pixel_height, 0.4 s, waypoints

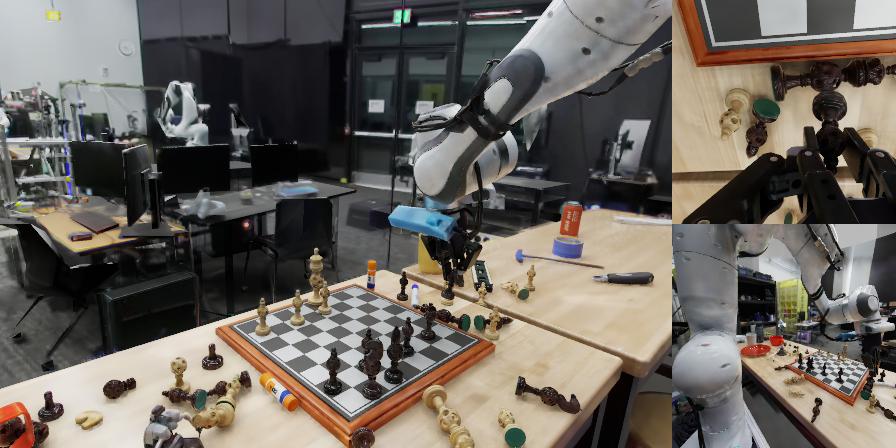R 250 304 808, 21 97 13, -59 2 80, 21. Camera 412, 1 24 97, 100 -3 0

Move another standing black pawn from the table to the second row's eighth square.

R447285111502520500479
